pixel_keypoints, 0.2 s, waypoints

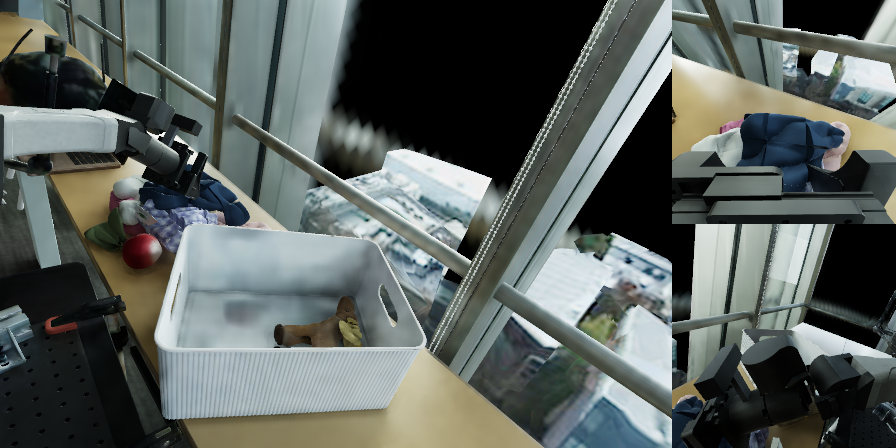R -362 -75 841, 15 19 97, 91 36 -21, 73. Camera 537, 23 -85 -48

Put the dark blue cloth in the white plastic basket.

R316443523332454521365477518
